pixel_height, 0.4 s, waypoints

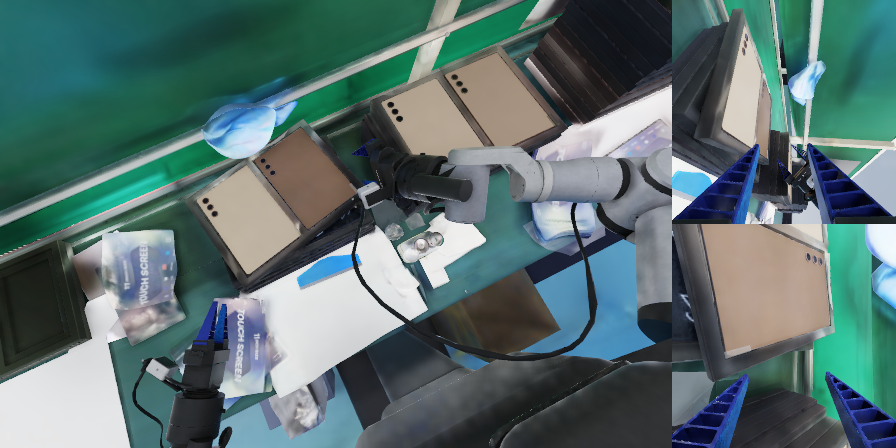R 62 670 287, -61 71 35, -38 -65 66, 79. L -242 629 -38, 2 14 99, 1 -99 14, 49. Camera 866, 0 98 22, 100 0 0

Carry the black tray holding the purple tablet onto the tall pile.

R357164180503497491473 L218307237500500500501
